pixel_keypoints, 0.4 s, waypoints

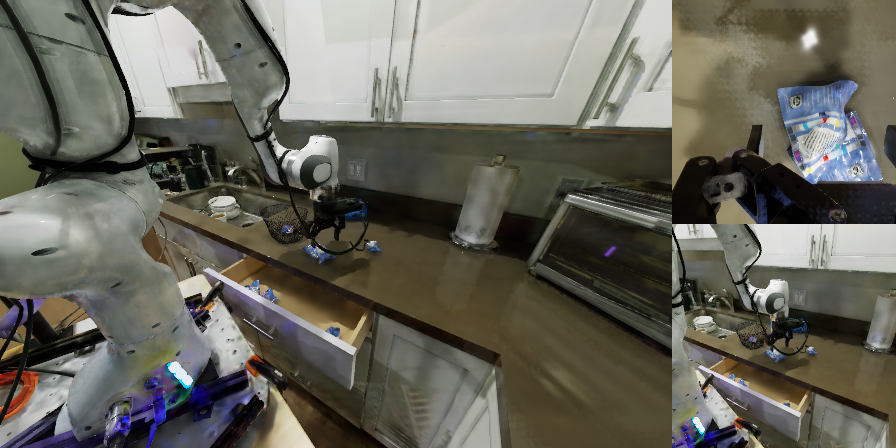R -38 69 736, -1 90 44, -85 23 -48, 87. Camera 448, 1 -89 -45

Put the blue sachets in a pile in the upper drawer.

R489503535500541528478554538
